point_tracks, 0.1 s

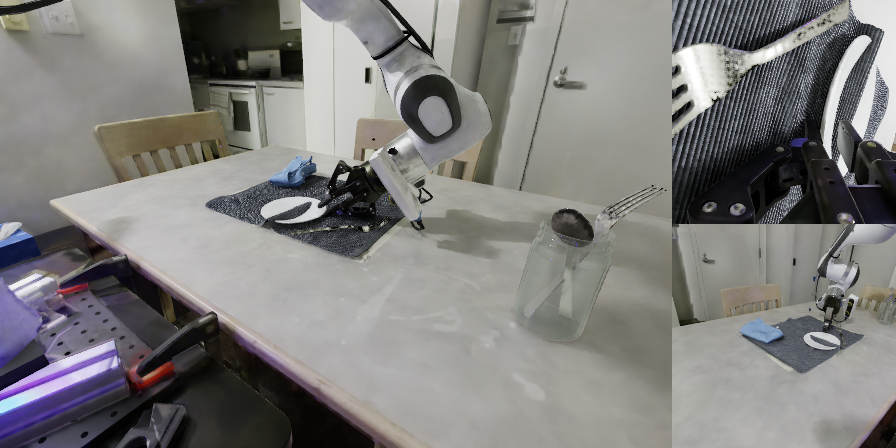R -20 -34 699, -81 48 35, -58 -76 -29, 20. Camera 299, -1 -90 -44
0: (375.1, 177.8, 0.658)
1: (332.1, 215.1, 0.705)
2: (321.1, 200.3, 0.694)

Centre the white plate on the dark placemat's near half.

0: (387.0, 170.8, 0.649)
1: (342.7, 209.3, 0.696)
2: (331.7, 194.2, 0.685)
